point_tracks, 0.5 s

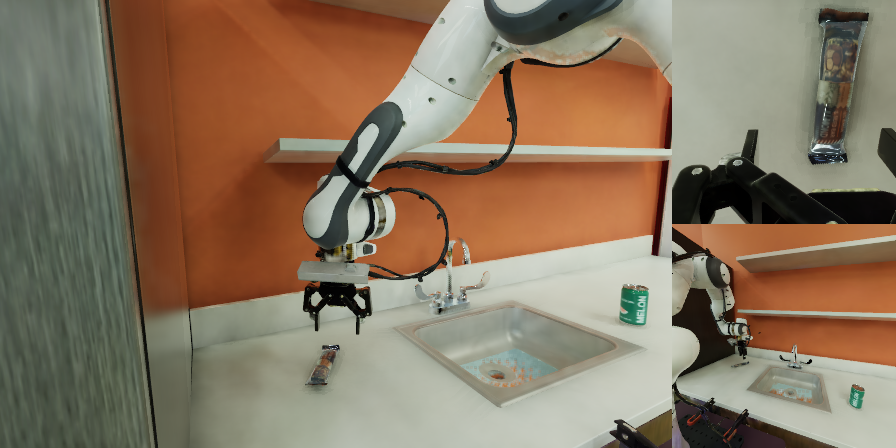R 4 239 722, 1 99 14, -99 -1 17, 84. Camera 415, -3 -99 -13
0: (337.0, 279.7, 0.705)
1: (360.9, 333.6, 0.714)
2: (314.8, 330.4, 0.731)

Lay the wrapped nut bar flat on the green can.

0: (319.3, 281.9, 0.704)
1: (344.7, 335.8, 0.710)
2: (299.0, 333.3, 0.729)
